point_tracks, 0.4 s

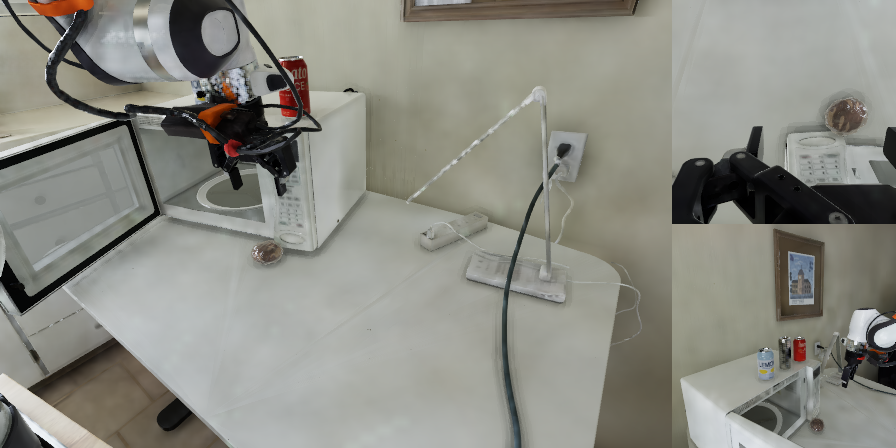R -134 -58 655, 10 79 60, -93 -15 35, 88. Camera 504, -5 -87 -49
0: (243.4, 127.3, 0.583)
1: (287.2, 195.1, 0.637)
2: (235.1, 188.0, 0.674)

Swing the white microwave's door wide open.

done
